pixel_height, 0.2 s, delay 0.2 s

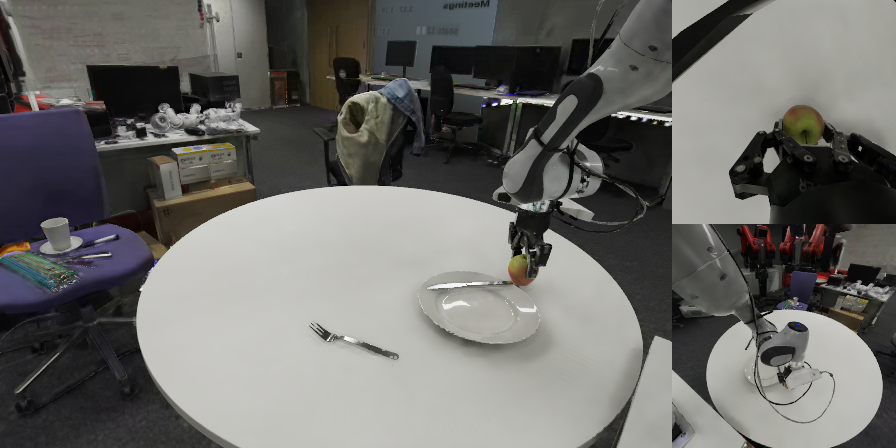R 452 518 824, 3 100 -2, 11 -3 -99, 65. Camera 566, 0 43 90, 100 0 0

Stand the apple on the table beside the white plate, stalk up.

R520269038502499502460
